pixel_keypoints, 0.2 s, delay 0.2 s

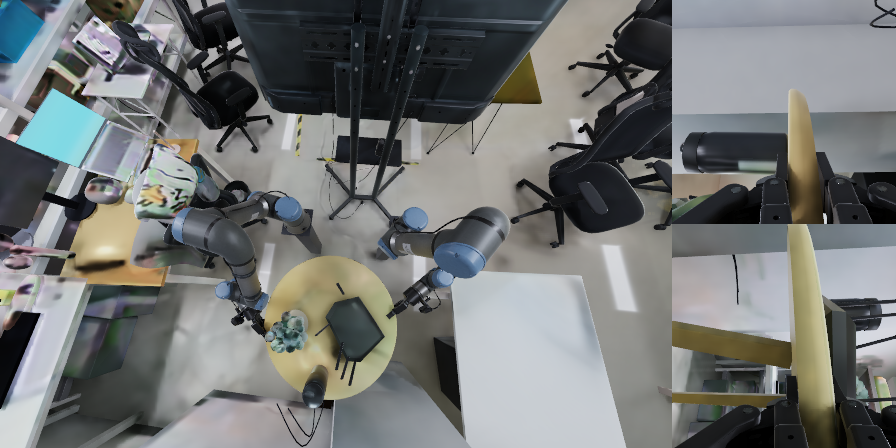R 245 423 1025, -80 59 -14, -6 -30 -95, 21. L -313 524 1023, 61 75 -25, 4 29 96, 21. Camera 2058, -5 -29 -96

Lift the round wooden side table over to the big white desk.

R576607504557633497558633510 L424641495439673488437674501
